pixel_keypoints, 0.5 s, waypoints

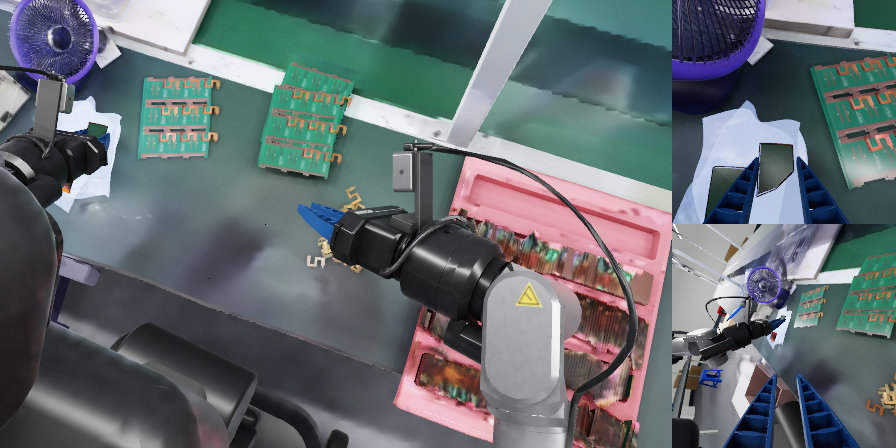R -28 -15 668, -76 -36 54, 60 -9 79, 20. L -396 -143 912, 10 -45 89, 99 16 -4, 35. Camera 871, 0 -26 -97

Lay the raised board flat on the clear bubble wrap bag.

R558539500465483497488480503 L223410509282377508243367508
